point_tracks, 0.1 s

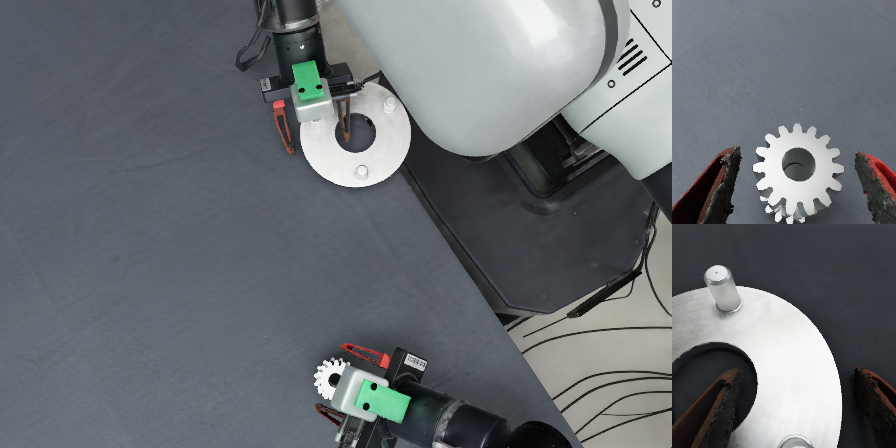R -23 -110 1031, 17 86 48, -98 21 -3, 60. L 3 168 896, -75 -22 63, 38 -91 14, 59. Camera 1012, 0 -16 -99
0: (298.6, 40.6, 0.973)
1: (348.6, 128.1, 1.032)
2: (285.3, 141.3, 1.030)
10: (431.1, 421.5, 0.820)
11: (353.3, 346.3, 0.901)
12: (325.0, 415.4, 0.890)

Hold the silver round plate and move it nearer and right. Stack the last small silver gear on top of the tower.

0: (298.6, 40.6, 0.974)
1: (348.9, 128.0, 1.032)
2: (285.0, 141.4, 1.030)
10: (431.0, 421.7, 0.820)
11: (353.4, 345.9, 0.901)
12: (324.7, 416.0, 0.890)
